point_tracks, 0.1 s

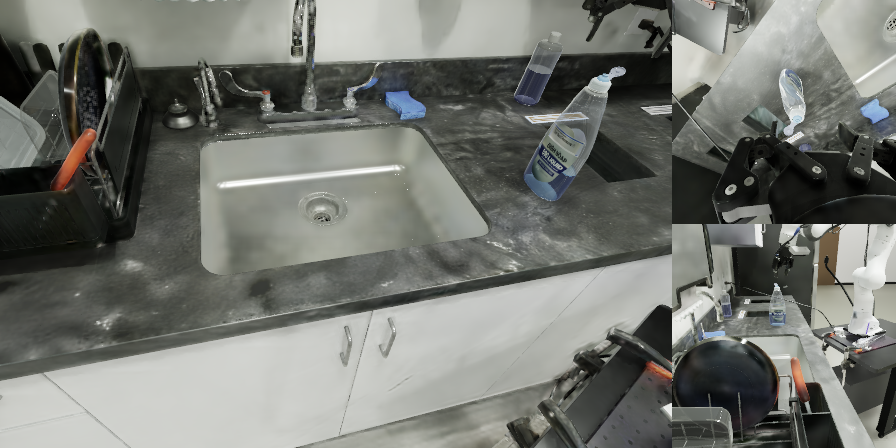R 429 -267 565, 7 51 86, -87 -40 30, 87. Camera 483, 7 -70 -71
0: (678.1, -42.4, 0.462)
1: (661.0, 55.8, 0.549)
2: (583.0, 37.7, 0.581)

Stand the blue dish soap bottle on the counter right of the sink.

0: (675.4, -41.9, 0.465)
1: (659.1, 56.0, 0.552)
2: (581.3, 37.8, 0.584)
